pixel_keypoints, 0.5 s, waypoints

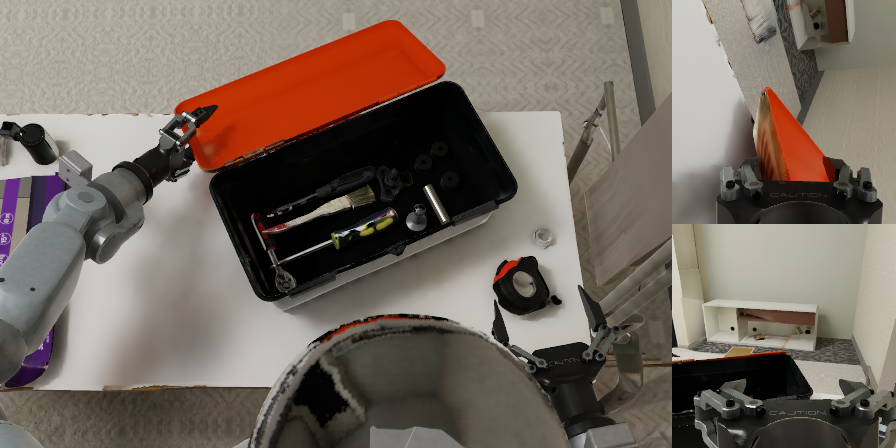R 239 82 996, -15 -79 60, 99 -17 3, 101. L -200 -159 1328, 52 -55 66, 25 -64 -73, 68. Camera 1269, 0 -35 -94

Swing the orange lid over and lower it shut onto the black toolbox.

L314371473376296473356332470
